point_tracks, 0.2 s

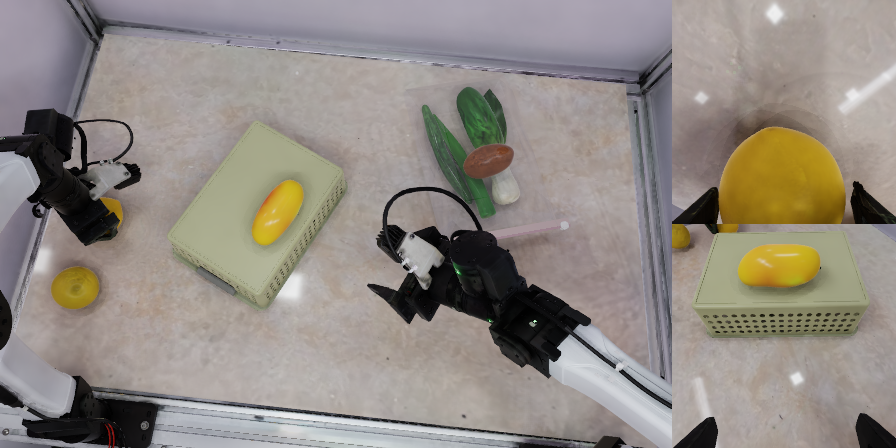R 82 61 778, -69 -21 70, 53 -80 28, 83. L -428 -11 928, -1 33 94, 66 71 -24, 81. Camera 920, 1 -32 -95
0: (458.5, 288.2, 0.694)
1: (372.8, 293.4, 0.763)
2: (407.3, 236.8, 0.793)
10: (64.0, 191.8, 0.814)
11: (112.5, 238.1, 0.915)
12: (81.5, 198.3, 0.940)

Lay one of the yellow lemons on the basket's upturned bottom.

0: (458.5, 288.3, 0.694)
1: (373.1, 293.1, 0.763)
2: (407.1, 237.1, 0.792)
10: (65.4, 193.6, 0.819)
11: (112.5, 237.5, 0.921)
12: (82.7, 200.8, 0.943)
